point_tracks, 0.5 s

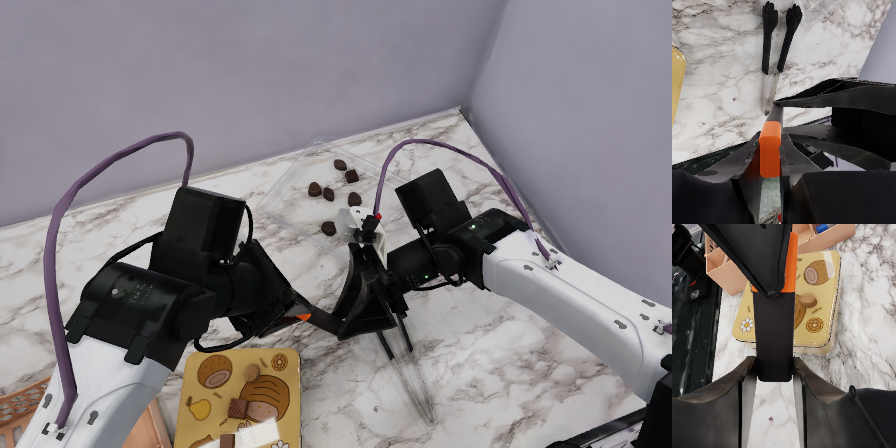R 6 130 586, -90 45 2, -25 -55 80, 27. L -50 105 554, 40 9 91, 70 -67 -24, 13. Camera 765, 0 -53 -85
0: (420.0, 280.1, 0.583)
1: (345.4, 332.1, 0.567)
2: (336.4, 306.9, 0.605)
10: (241.2, 315.6, 0.444)
11: (306.2, 297.5, 0.550)
12: (288.5, 313.6, 0.558)

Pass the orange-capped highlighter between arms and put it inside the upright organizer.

0: (420.0, 280.1, 0.583)
1: (347.7, 338.6, 0.558)
2: (334.4, 301.4, 0.614)
10: (241.4, 315.1, 0.446)
11: (302.6, 300.4, 0.553)
12: (291.9, 310.1, 0.558)
